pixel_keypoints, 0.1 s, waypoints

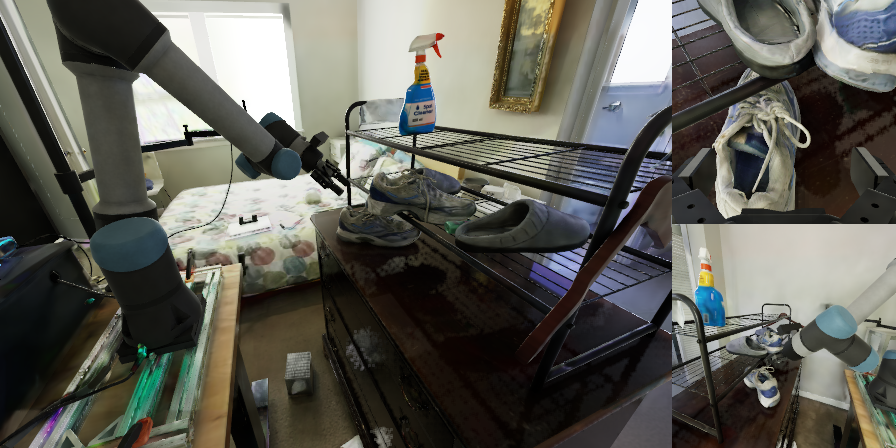R 23 -110 823, 77 63 11, -23 43 -88, 85. Camera 439, -6 -90 -43

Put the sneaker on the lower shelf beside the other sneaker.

R490371363529406369519427351
